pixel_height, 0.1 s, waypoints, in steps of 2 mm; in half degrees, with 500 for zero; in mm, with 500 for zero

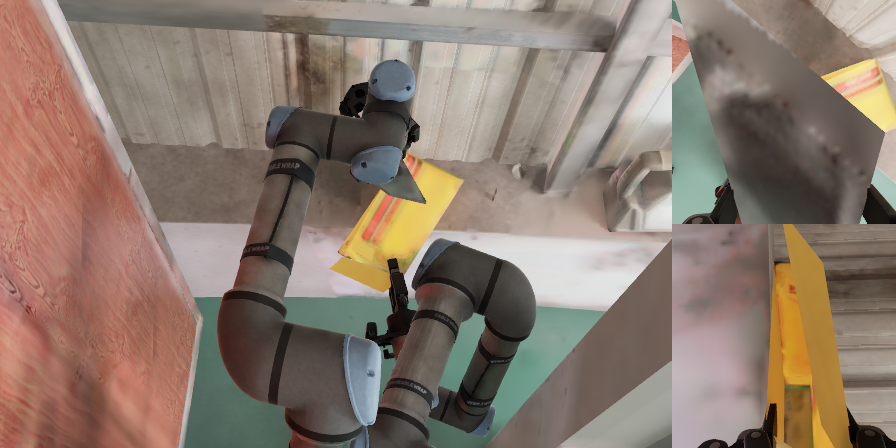R 127 1918 705, -18 0 98, 0 -100 0, 43. L 91 1561 778, 0 100 -1, 79 0 61, 84. Camera 2564, 0 92 39, 100 0 0

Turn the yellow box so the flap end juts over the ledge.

R398267318500499500540 L383167502500499501460
